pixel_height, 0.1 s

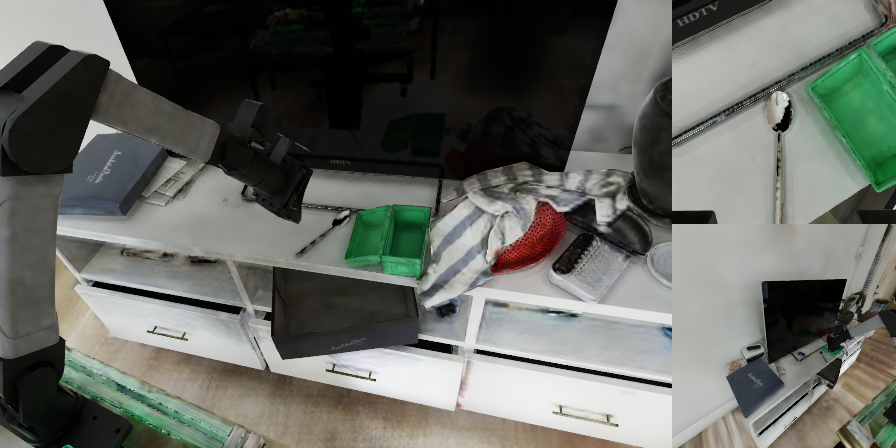R -147 584 609, 40 82 41, 71 0 -70, 23. Camera 700, -8 71 70, 99 11 0

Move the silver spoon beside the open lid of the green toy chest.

R292218112499500500499
